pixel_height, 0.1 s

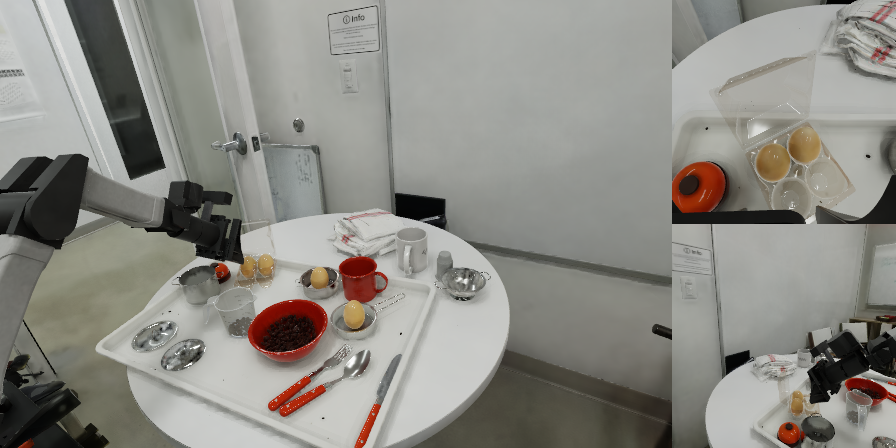R -320 455 805, 33 65 69, 91 -1 -42, 58. Camera 560, -5 43 90, 99 12 0

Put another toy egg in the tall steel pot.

R230254115507502498499
